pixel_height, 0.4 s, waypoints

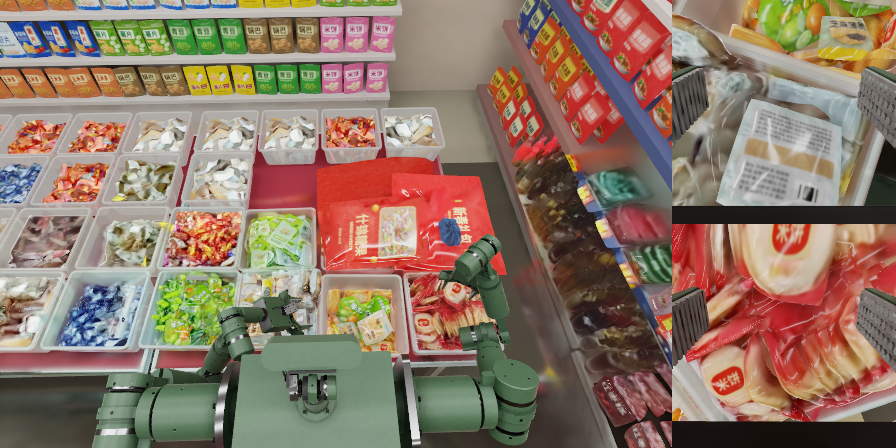R 406 1187 509, 2 100 5, 92 0 -40, 82. L -104 1186 432, 48 82 32, 39 13 -91, 82. Camera 1403, 0 83 55, 100 0 0

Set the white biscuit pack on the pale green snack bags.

R457291216500500500503 L298322169496519546503
